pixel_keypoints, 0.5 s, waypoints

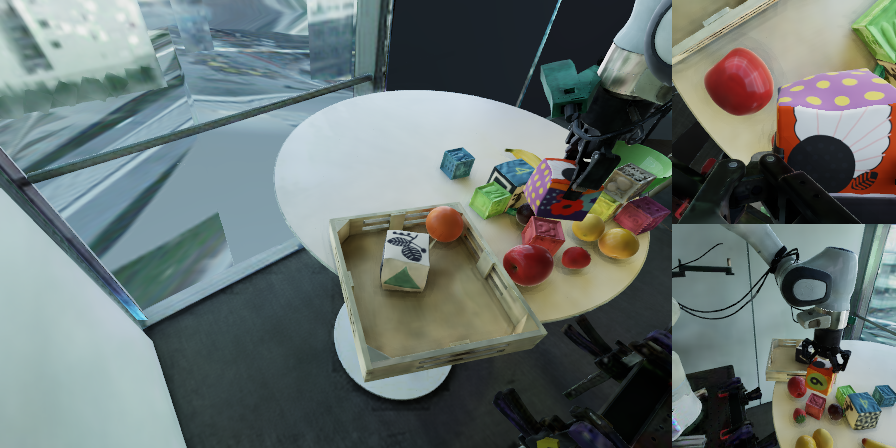R 397 -71 557, 0 69 73, 31 -69 65, 69. Camera 518, 0 -69 -72

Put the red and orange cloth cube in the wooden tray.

R776342485735452510730427465
